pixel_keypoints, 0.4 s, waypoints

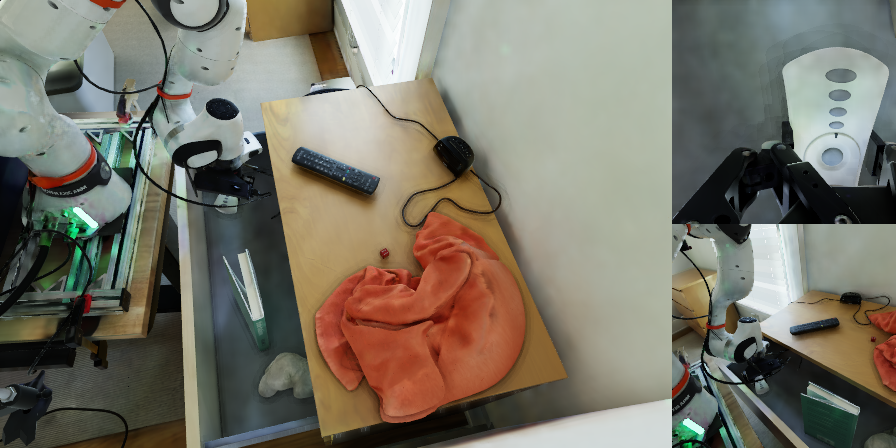R -302 -85 1226, -16 49 86, -98 -21 -6, 51. Camera 843, 1 -48 -88

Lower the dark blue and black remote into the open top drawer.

R391422505408464505379455504
